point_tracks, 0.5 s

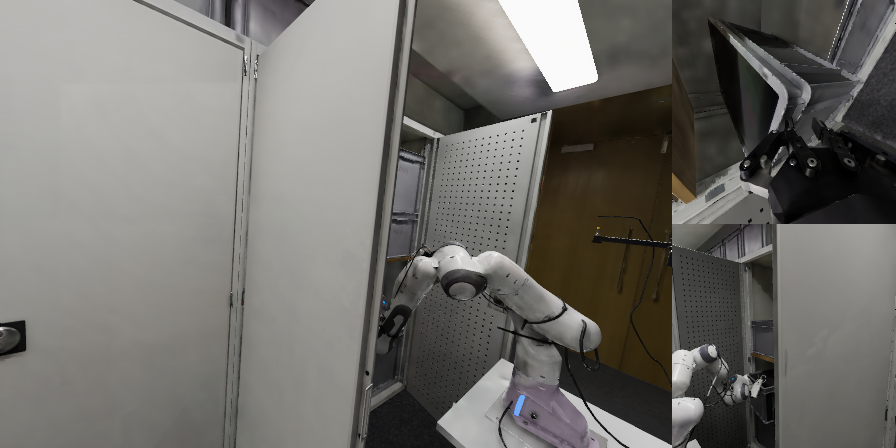R -35 490 1063, -66 51 55, 41 86 -31, 37. Camera 867, 9 -99 -9
0: (345.7, 318.5, 0.997)
1: (326.3, 319.6, 1.072)
2: (331.1, 331.5, 1.054)

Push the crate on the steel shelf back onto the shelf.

0: (344.3, 317.7, 1.008)
1: (324.9, 319.1, 1.080)
2: (329.6, 330.8, 1.063)
